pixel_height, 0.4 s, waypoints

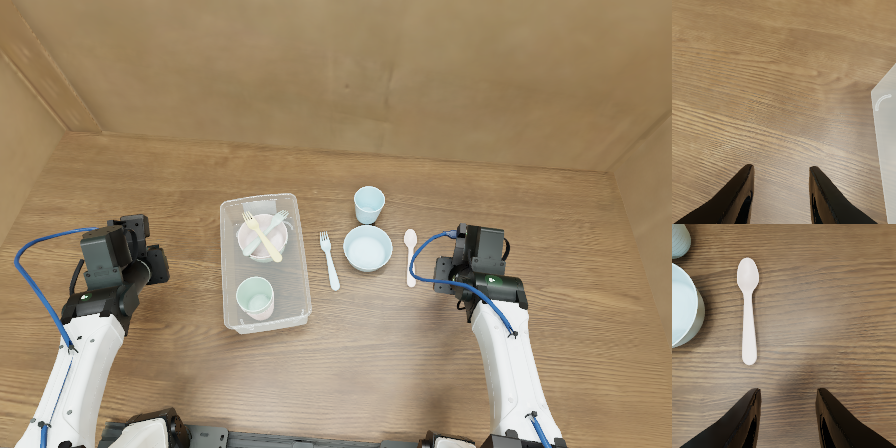R 256 762 312, 7 87 48, 99 -1 -12, 32. L -358 752 338, -13 73 67, 98 0 19, 31. Camera 924, 2 88 48, 100 -2 0

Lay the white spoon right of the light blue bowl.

R452275160501499500499 L150253176501500500501
